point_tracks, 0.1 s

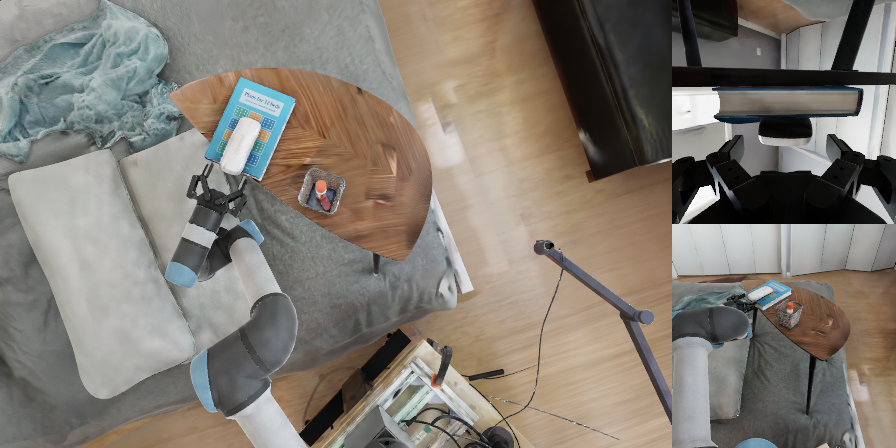R -275 -131 1347, 38 -91 15, -93 -37 5, 85. Camera 1361, 0 -11 -99
0: (208.1, 215.5, 1.328)
1: (246.6, 179.9, 1.344)
2: (208.6, 164.7, 1.349)

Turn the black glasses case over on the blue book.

0: (194.7, 231.9, 1.273)
1: (234.9, 194.6, 1.289)
2: (195.3, 178.6, 1.293)
